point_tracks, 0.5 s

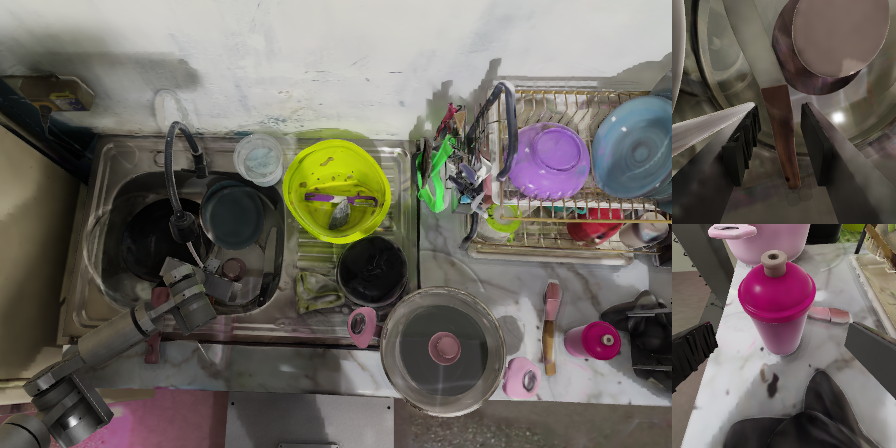R 607 233 1071, -81 13 58, 6 -95 29, 96. L -304 147 1333, 1 15 99, 93 36 -7, 29. Camera 1362, 0 -26 -96
0: (709.2, 339.2, 1.002)
1: (640.2, 369.1, 1.054)
2: (634.1, 310.6, 1.088)
10: (202.4, 280.3, 1.214)
11: (223.9, 286.3, 1.331)
12: (205.9, 279.0, 1.334)

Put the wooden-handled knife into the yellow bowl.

0: (709.3, 339.3, 1.002)
1: (640.3, 369.2, 1.054)
2: (634.2, 310.6, 1.089)
10: (202.9, 280.5, 1.221)
11: (220.3, 284.8, 1.339)
12: (210.3, 280.8, 1.341)
